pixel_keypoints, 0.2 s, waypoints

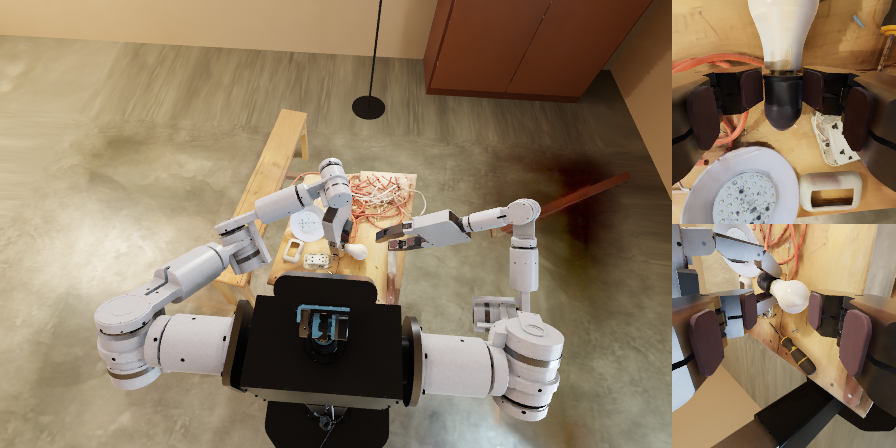R 172 63 1278, -74 21 64, 66 44 61, 64. L 26 85 1382, 9 53 84, -40 79 -46, 36. Camera 1273, 1 -50 -86

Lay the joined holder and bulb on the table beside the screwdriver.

R578517500543520502554533497 L504508498505540500509525496
